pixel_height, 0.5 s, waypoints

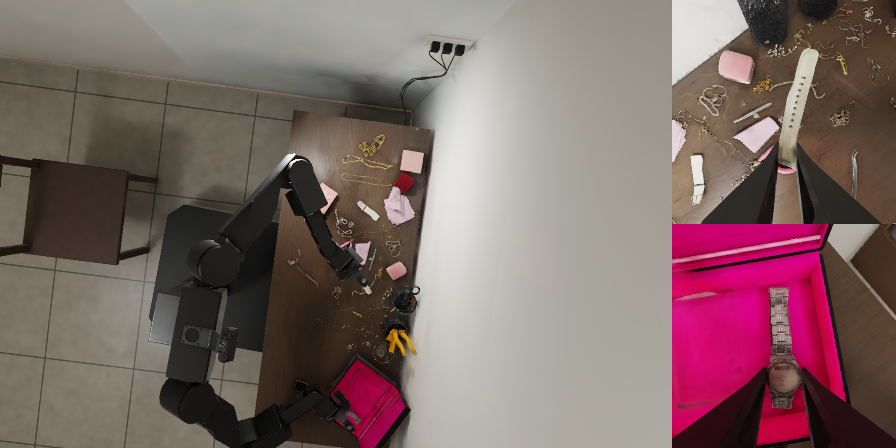R 56 1947 -731, 31 89 -32, -73 0 -69, 37. L 97 1888 -222, 31 90 -30, -70 1 -71, 18. Camera 2003, 2 100 -3, 100 -2 0

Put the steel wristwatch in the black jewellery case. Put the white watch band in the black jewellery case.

R341403039503501501497 L355296107500512502496
